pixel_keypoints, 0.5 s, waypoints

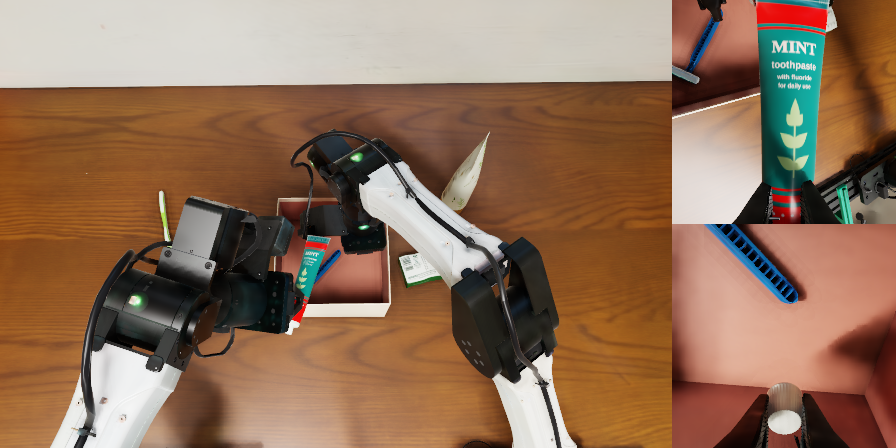R 44 28 847, 4 39 92, -9 -92 39, 16. L -54 98 621, 51 13 85, 86 1 -51, 14. Camera 857, 1 -40 -92

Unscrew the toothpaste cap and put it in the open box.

R523491553520539549519525541 L435645674479678652473661638
